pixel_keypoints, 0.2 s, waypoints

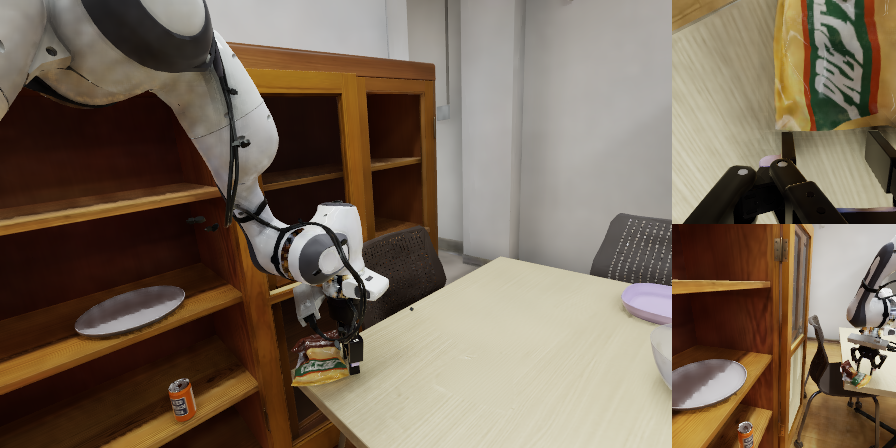R 33 295 703, 9 97 23, -21 -21 95, 51. Camera 466, -10 -97 -23

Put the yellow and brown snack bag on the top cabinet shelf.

R510629497520719502512692493
